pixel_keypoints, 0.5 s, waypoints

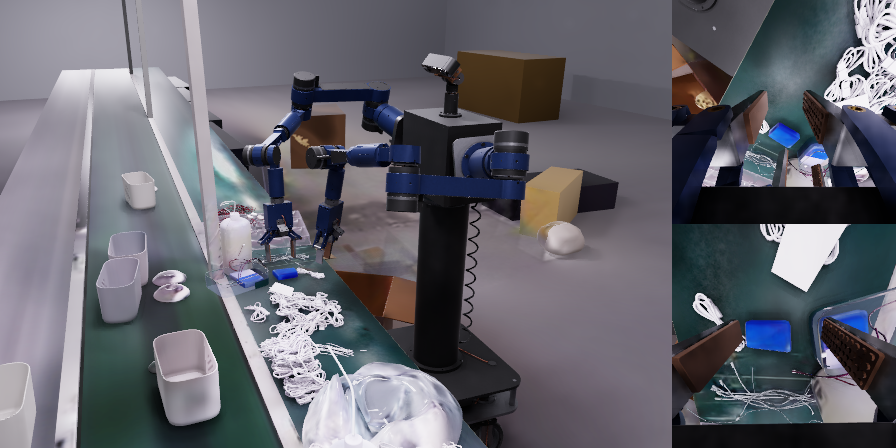R -173 110 1957, 5 98 21, -91 13 -40, 74. L -39 100 1910, -14 90 42, -49 30 -82, 36. Camera 851, 0 -94 -34

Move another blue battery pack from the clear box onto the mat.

R410499489429551486400559473 L487495538477549539485542534
